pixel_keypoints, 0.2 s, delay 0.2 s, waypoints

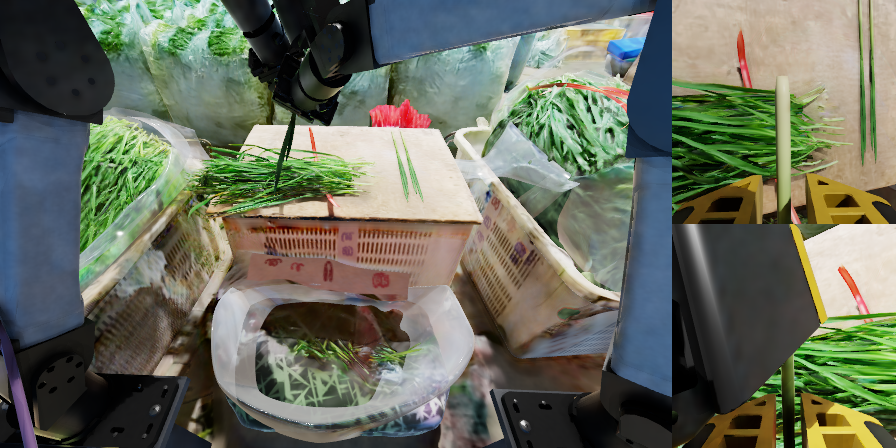R -72 -215 500, -36 -13 92, 85 36 38, 8. L -74 -260 531, 33 32 89, 94 -21 -27, 17. Camera 404, 0 -72 -69

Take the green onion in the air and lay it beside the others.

R480291500455323504467332499 L399164414454261429433274434
